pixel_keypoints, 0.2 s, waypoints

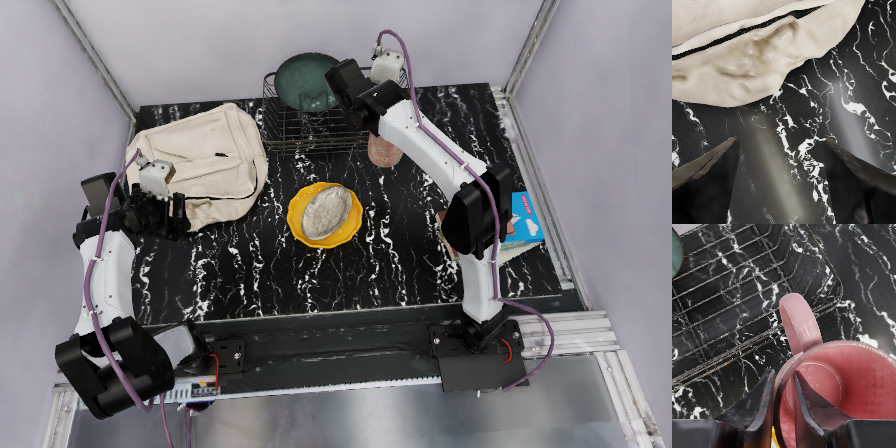R 96 -244 919, 34 -41 85, 92 35 -19, 12. L -360 -9 909, 21 -26 94, 96 24 -15, 59. Camera 932, -2 -48 -88

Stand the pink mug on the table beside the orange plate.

R530406534555392518562398516 L304517500357502499323488500
